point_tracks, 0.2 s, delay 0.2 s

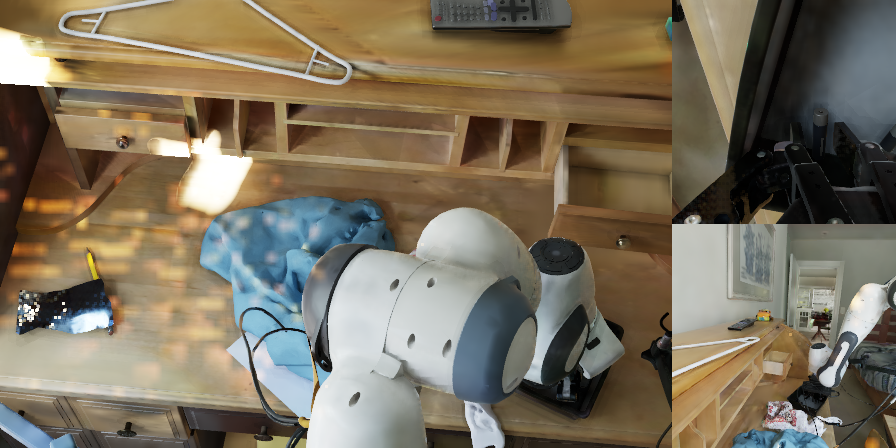R 361 247 1441, 24 62 75, 22 -79 58, 25. Camera 1352, 0 -56 -83
0: (568.2, 344.8, 1.351)
1: (571.4, 398.7, 1.429)
2: (573.5, 372.8, 1.454)

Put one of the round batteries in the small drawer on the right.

0: (568.5, 346.3, 1.353)
1: (571.8, 399.4, 1.431)
2: (573.8, 373.7, 1.457)
